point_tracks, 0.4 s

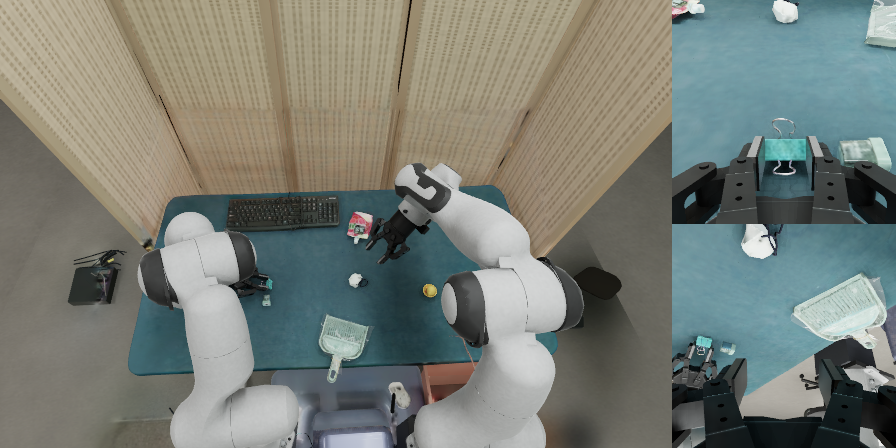R 123 89 1127, -59 72 36, 55 69 -47, 50. L -253 203 1271, 86 25 44, 5 83 -56, 29. Camera 1193, 1 -57 -82
0: (401.6, 224.9, 1.083)
1: (369.2, 244.8, 1.144)
2: (382.8, 261.4, 1.111)
10: (228.6, 276.2, 1.218)
11: (262.6, 289.0, 1.257)
12: (263.4, 276.2, 1.284)

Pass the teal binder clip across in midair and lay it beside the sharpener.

0: (401.6, 224.8, 1.083)
1: (369.2, 244.7, 1.143)
2: (382.8, 261.2, 1.111)
10: (228.8, 277.0, 1.215)
11: (263.1, 285.9, 1.263)
12: (263.4, 280.6, 1.274)
